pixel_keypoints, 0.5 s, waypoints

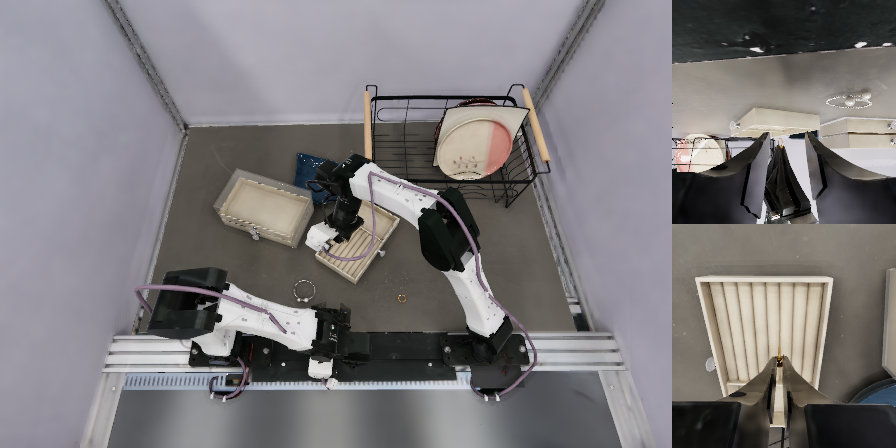R 22 38 974, -19 74 65, -80 -50 32, 7. L -8 208 898, 7 4 100, -99 -8 7, 37. Camera 946, -3 -48 -88

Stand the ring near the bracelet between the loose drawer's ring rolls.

R519470510513523513507519510 L493643499484624499510629499
